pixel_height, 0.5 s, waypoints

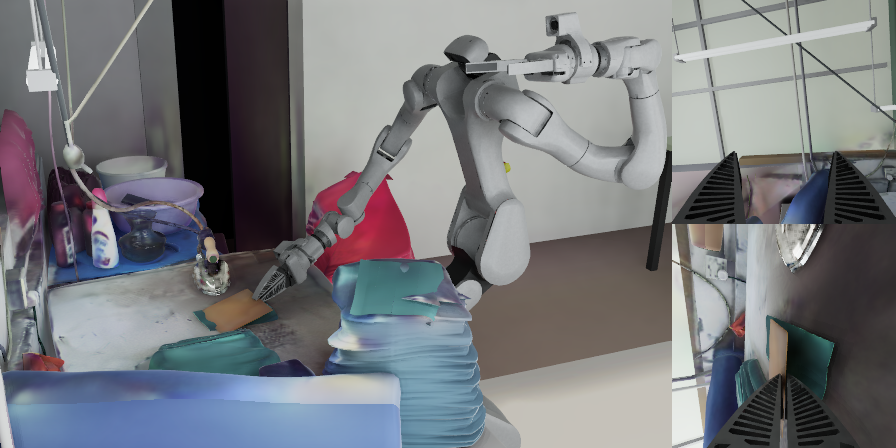R -219 918 1911, -66 43 -61, 32 90 29, 4. L 293 212 1440, -90 1 -43, -43 11 90, 119. Camera 956, 0 34 94, 100 0 0

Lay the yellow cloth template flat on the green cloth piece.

R259298037500500500520 L490069744500500500500
